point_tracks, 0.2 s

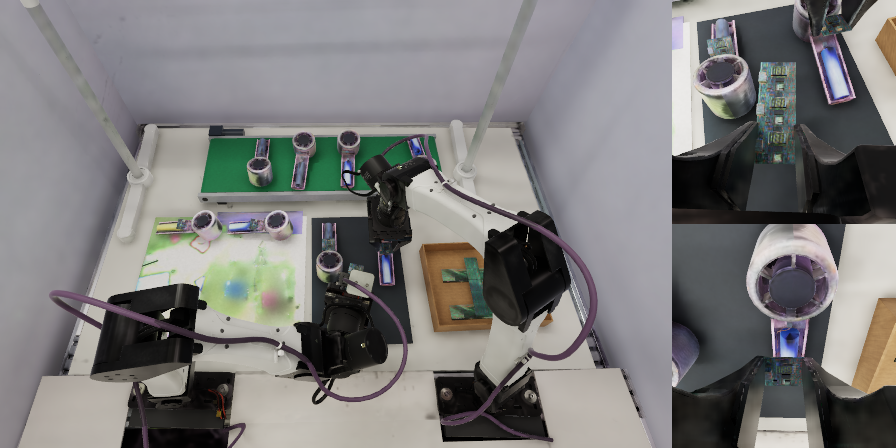R 112 44 876, -1 34 94, 100 -3 2, 27. L 32 141 804, 20 -65 73, 98 20 -9, 28. Camera 851, 2 -52 -86
0: (393.6, 225.9, 0.763)
1: (375.3, 244.0, 0.875)
2: (396.2, 243.3, 0.876)
10: (340.5, 342.4, 0.716)
11: (362.7, 294.4, 0.802)
12: (340.2, 289.4, 0.806)

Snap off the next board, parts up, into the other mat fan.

0: (393.3, 226.5, 0.768)
1: (381.0, 244.7, 0.880)
2: (389.8, 244.4, 0.880)
10: (342.9, 343.7, 0.716)
11: (358.2, 294.7, 0.804)
12: (348.8, 292.6, 0.806)
